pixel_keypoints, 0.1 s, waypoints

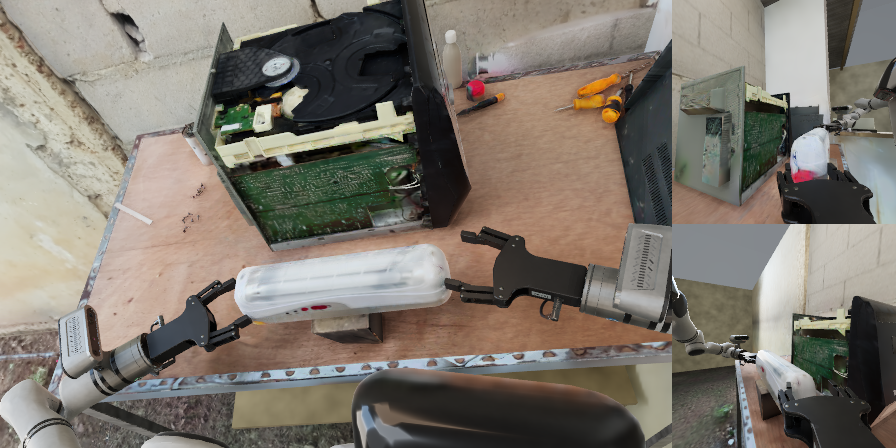R 163 47 603, -86 -18 48, 40 -83 40, 63. L -150 118 700, 87 -49 2, 40 69 -60, 62. Camera 689, -24 -56 -79

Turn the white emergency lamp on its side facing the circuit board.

R722614538615615526633535527 L329679500407655498391586502
